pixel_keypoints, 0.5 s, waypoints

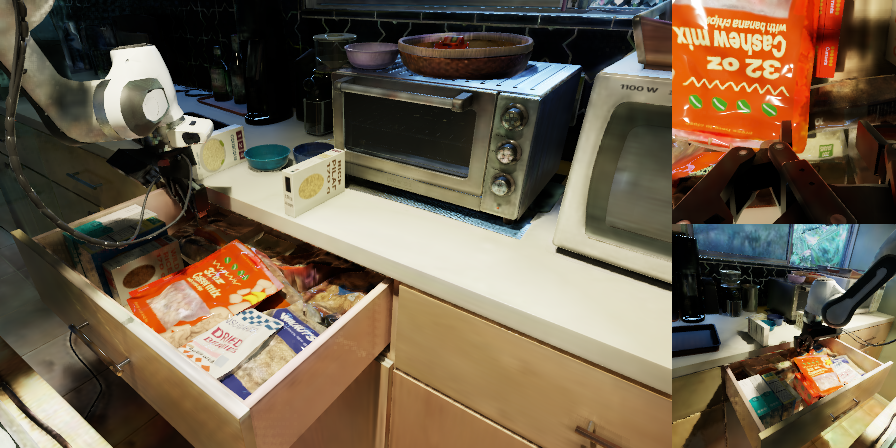R -294 -14 931, 14 82 56, -70 -32 64, 51. Camera 673, -3 -87 -49

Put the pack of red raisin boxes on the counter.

R331462543359538546345522540
